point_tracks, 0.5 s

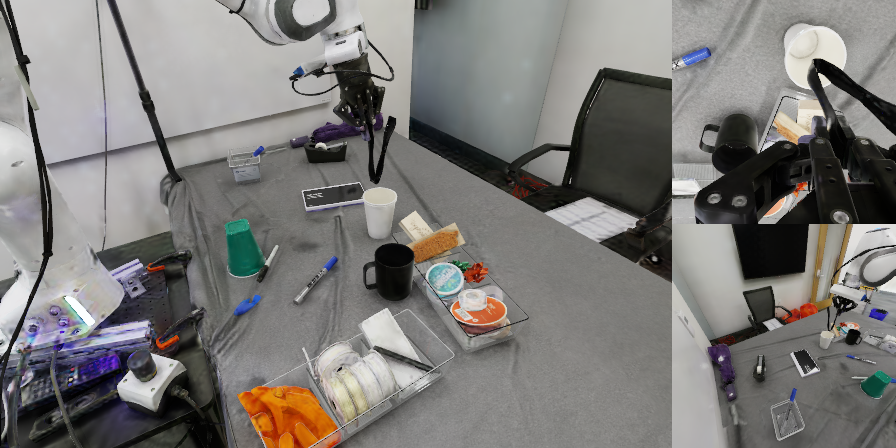R 72 -204 849, 27 81 52, 77 -51 38, 8. Camera 617, -6 -82 -57
0: (354.9, 78.7, 0.787)
1: (363.3, 135.4, 0.844)
2: (372.5, 130.2, 0.855)

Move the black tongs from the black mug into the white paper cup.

0: (358.1, 122.1, 0.847)
1: (368.1, 172.0, 0.902)
2: (374.3, 168.2, 0.910)
